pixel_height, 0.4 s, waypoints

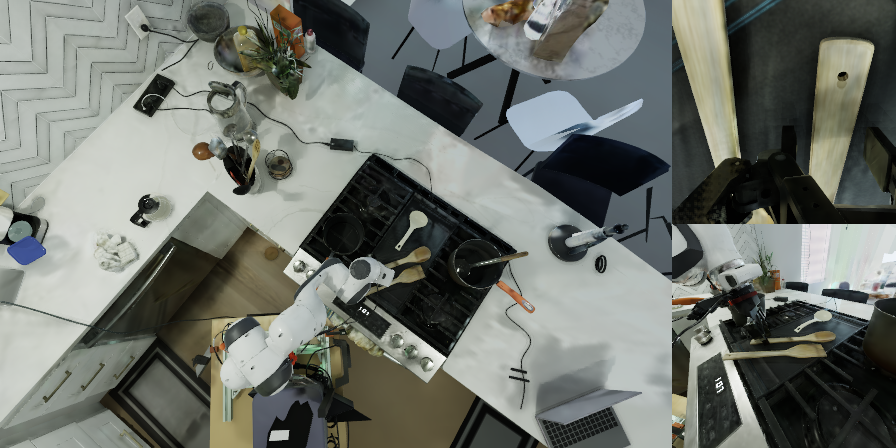R 183 1448 158, 29 95 9, -33 1 94, 43. Camera 1491, 0 97 24, 100 0 0

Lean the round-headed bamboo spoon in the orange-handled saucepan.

R381269037501499500499
